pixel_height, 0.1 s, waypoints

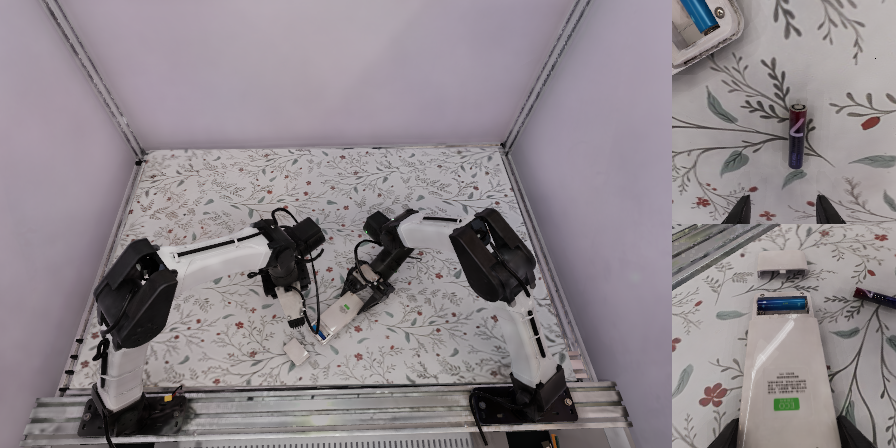R 47 869 352, -62 56 -55, -66 -1 75, 54. L -103 849 373, 3 100 5, -96 5 -28, 37. Camera 889, 1 83 55, 100 -1 0

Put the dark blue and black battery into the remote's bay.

R353302020500500501460 L290299016495501502501
